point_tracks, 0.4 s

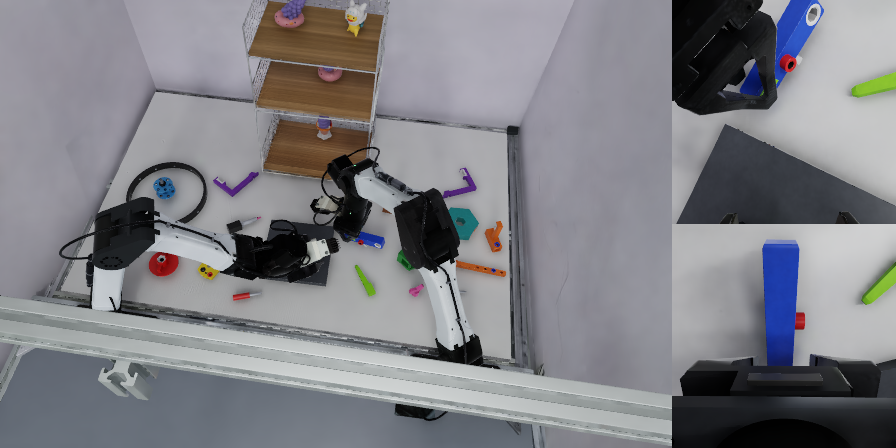R 35 19 1375, -9 52 85, -41 76 -51, 45. L -48 71 1286, 57 -9 82, 29 95 -10, 44. Camera 1202, 1 -54 -84
0: (354.9, 205.8, 1.273)
1: (354.4, 221.7, 1.392)
2: (344.4, 241.2, 1.358)
10: (283.7, 260.9, 1.188)
11: (319.9, 266.2, 1.282)
12: (312.2, 240.8, 1.289)

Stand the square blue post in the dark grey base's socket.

0: (355.2, 209.4, 1.285)
1: (356.1, 225.2, 1.403)
2: (346.1, 244.1, 1.371)
10: (283.8, 261.0, 1.188)
11: (319.9, 266.3, 1.282)
12: (312.2, 240.8, 1.289)
